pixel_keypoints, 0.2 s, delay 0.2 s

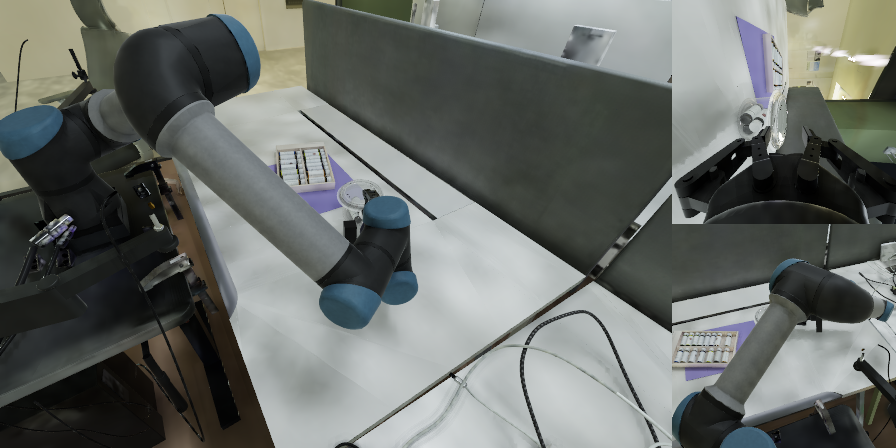R 78 -51 792, -11 -58 81, -1 -81 -58, 50. Camera 583, 0 -75 -66

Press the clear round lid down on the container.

R545517430533492441534459448
